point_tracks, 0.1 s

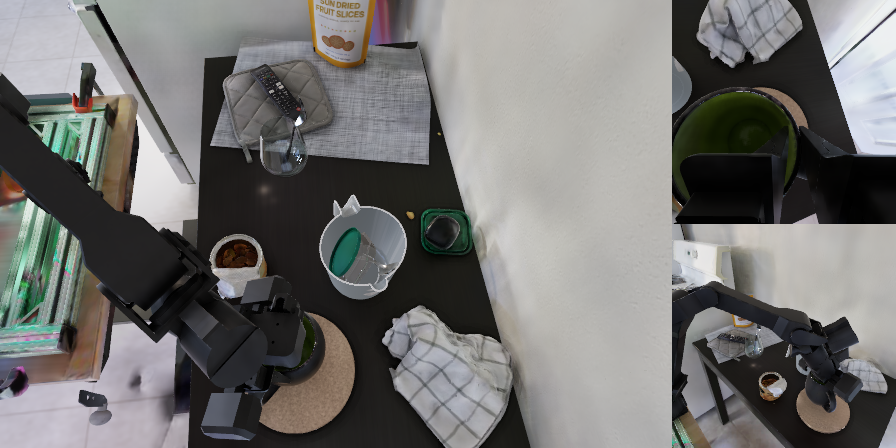R -67 191 551, 48 59 65, -15 78 -61, 7. Camera 714, 0 -45 -89
0: (222.7, 332.8, 0.473)
1: (285.7, 362.8, 0.559)
2: (280.9, 384.0, 0.542)

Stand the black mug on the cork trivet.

0: (223.3, 347.0, 0.476)
1: (287.3, 379.6, 0.556)
2: (283.1, 395.3, 0.544)
